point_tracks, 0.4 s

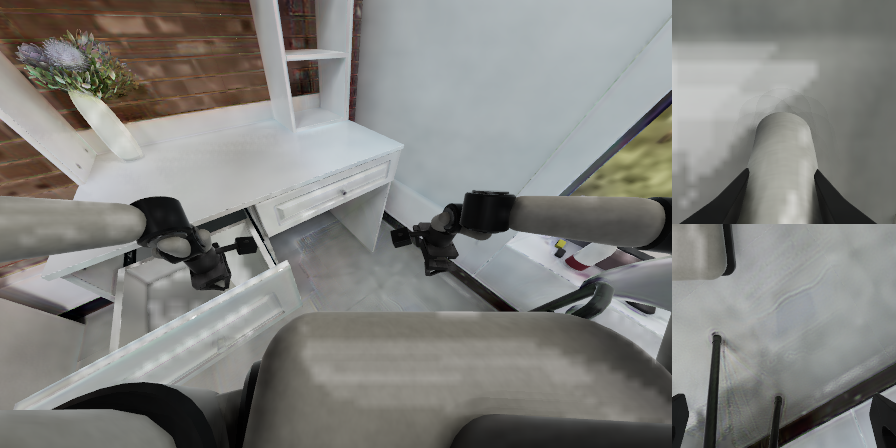R 245 94 520, 1 68 74, 3 -74 67, 89. L -290 149 482, -1 71 71, 57 59 -58, 28. Base. Camera 325, 0 -69 -72
0: (442.4, 229.8, 0.431)
1: (430.8, 276.4, 0.483)
2: (419.3, 242.2, 0.557)
10: (199.3, 254.6, 0.397)
11: (225.1, 289.7, 0.468)
12: (221.0, 275.3, 0.495)
base: (0.000, 0.000, 0.000)

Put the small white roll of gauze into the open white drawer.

0: (442.4, 229.8, 0.431)
1: (430.8, 276.4, 0.483)
2: (419.3, 242.3, 0.557)
10: (202.6, 258.8, 0.407)
11: (227.1, 291.6, 0.480)
12: (223.5, 279.0, 0.504)
